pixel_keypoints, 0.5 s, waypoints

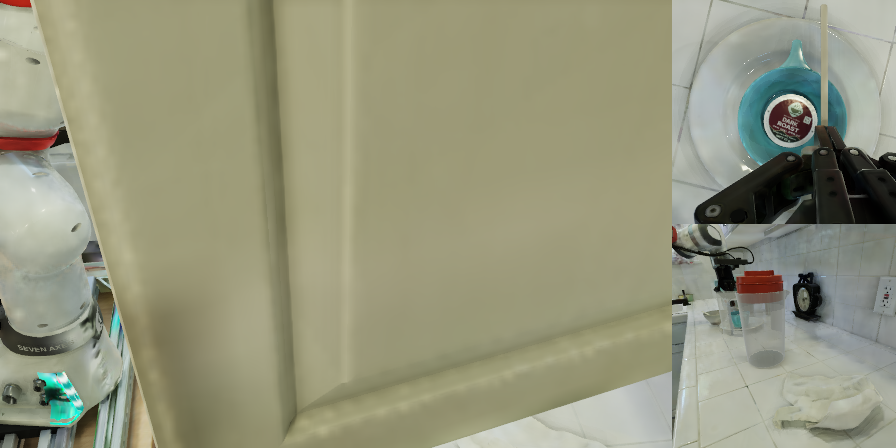R 112 -174 1290, 10 92 39, -95 20 -25, 4. Camera 829, 0 -76 -65

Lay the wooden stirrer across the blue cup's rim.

R573230503582336501572338502
